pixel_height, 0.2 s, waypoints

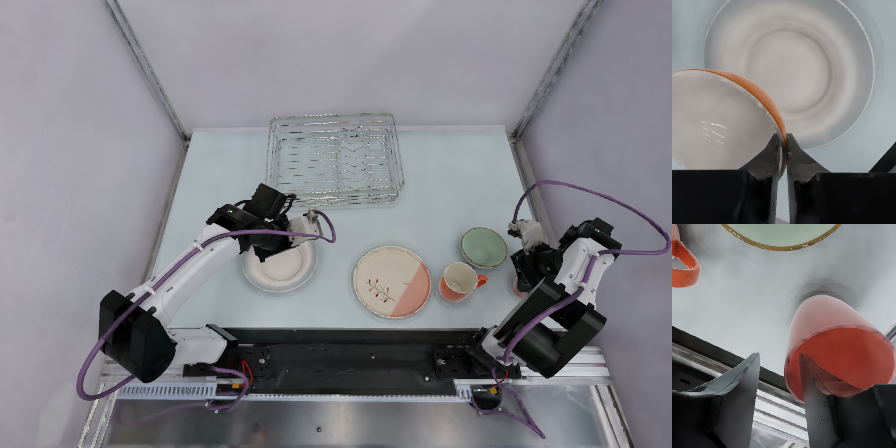R 445 858 345, -20 93 30, 87 3 49, 34. L -172 810 422, 24 92 32, 29 25 -92, 5. Camera 955, -2 86 52, 100 2 0

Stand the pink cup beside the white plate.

R527280101503500497499 L287251147507496500495
